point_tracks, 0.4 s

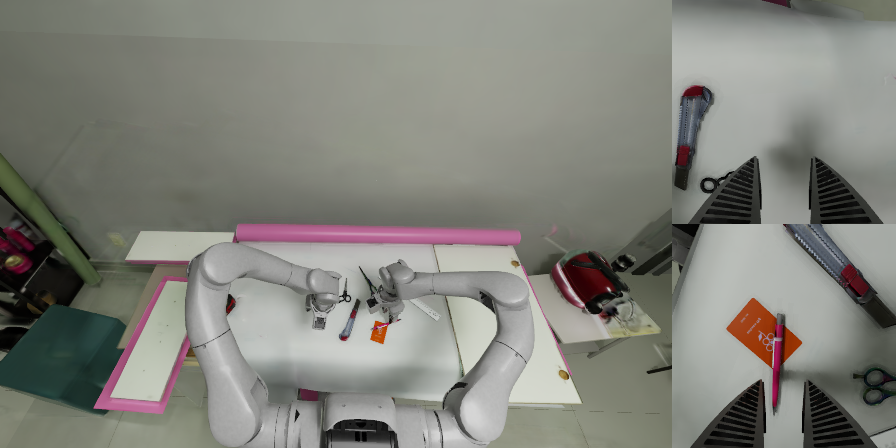R 209 367 1240, 8 63 78, -40 -69 60, 41. L -74 327 1184, -16 42 89, -98 -16 -10, 53. Camera 1227, 2 -66 -75
0: (390.0, 303.1, 1.147)
1: (392.4, 322.7, 1.222)
2: (384.7, 309.5, 1.258)
10: (320.2, 303.6, 1.077)
11: (307.2, 308.5, 1.180)
12: (326.1, 311.0, 1.187)

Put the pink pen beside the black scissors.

0: (393.4, 303.3, 1.147)
1: (395.4, 323.1, 1.221)
2: (388.2, 309.3, 1.259)
10: (320.2, 303.6, 1.077)
11: (307.0, 308.5, 1.180)
12: (326.3, 311.1, 1.187)
